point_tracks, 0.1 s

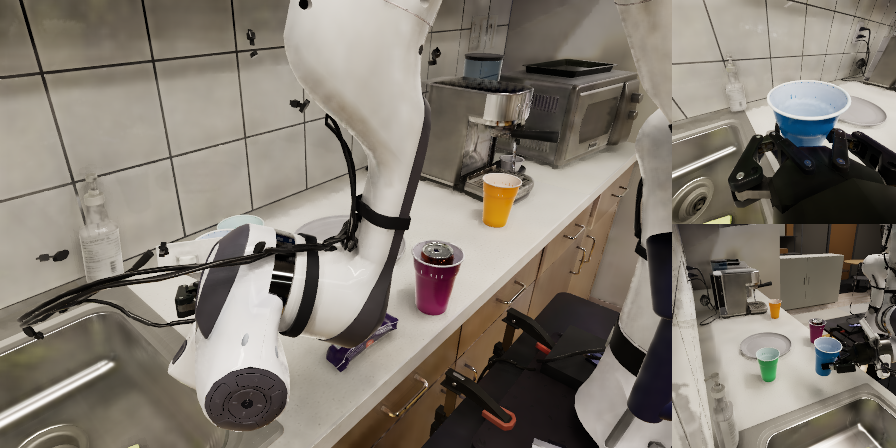R -170 83 702, -28 -20 94, 96 -14 26, 72. Camera 654, 0 -89 -46
0: (231.7, 305.6, 0.589)
1: (196.0, 282.5, 0.690)
2: (256.3, 272.5, 0.714)

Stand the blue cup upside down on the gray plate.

0: (235.2, 301.8, 0.585)
1: (199.0, 279.4, 0.686)
2: (259.9, 269.8, 0.710)
